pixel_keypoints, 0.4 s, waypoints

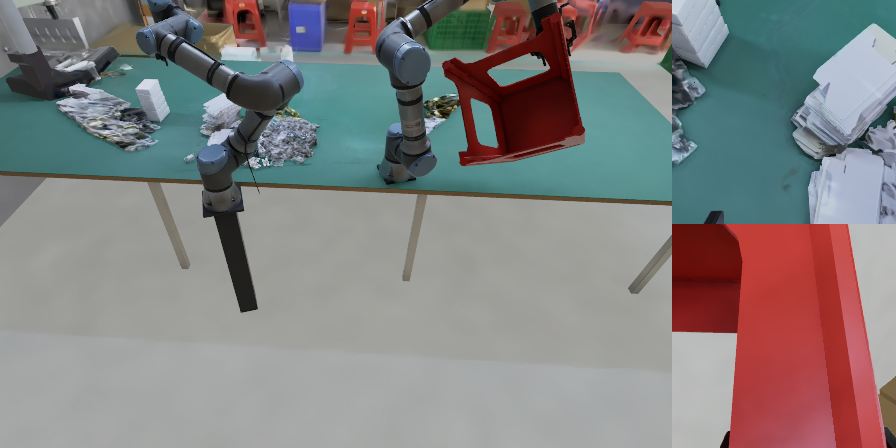R 731 -543 1347, 36 91 20, 79 -19 -58, 71. L -629 -644 1635, -14 31 94, 97 -16 20, 87. Camera 1838, 0 -72 -69

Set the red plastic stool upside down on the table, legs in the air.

R685163585692216584704203615
